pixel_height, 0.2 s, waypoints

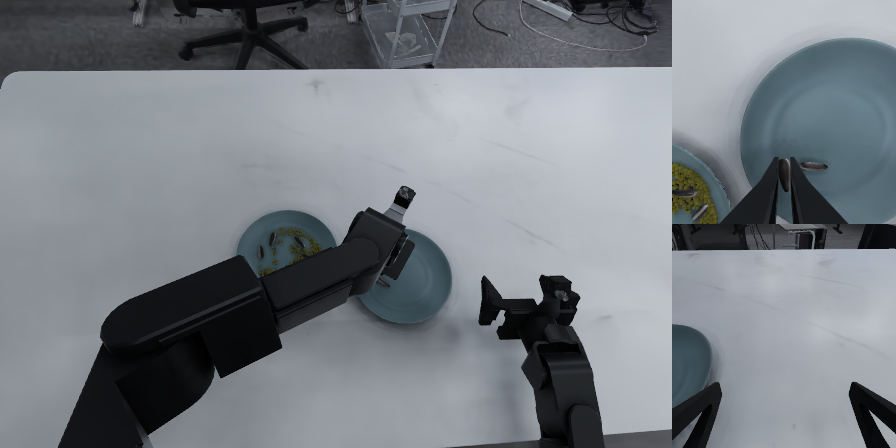R 341 683 249, -4 38 92, 100 0 4, 99. L 112 703 300, 14 96 23, 87 -1 -50, 9. Camera 755, 5 89 46, 100 -6 0

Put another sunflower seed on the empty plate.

R515283072 L388260036499508501498
